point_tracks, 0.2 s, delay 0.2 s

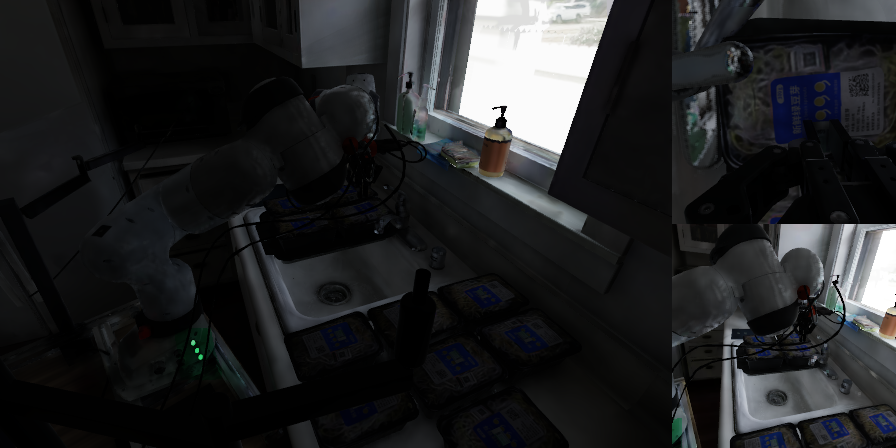R 83 -95 1141, 5 91 42, -91 21 -34, 16. Camera 673, 0 -85 -53
0: (361.8, 155.7, 1.091)
1: (367.7, 192.6, 1.147)
2: (357.6, 194.6, 1.135)

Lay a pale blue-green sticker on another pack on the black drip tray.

0: (363.3, 159.3, 1.087)
1: (368.4, 196.3, 1.141)
2: (362.7, 197.7, 1.134)
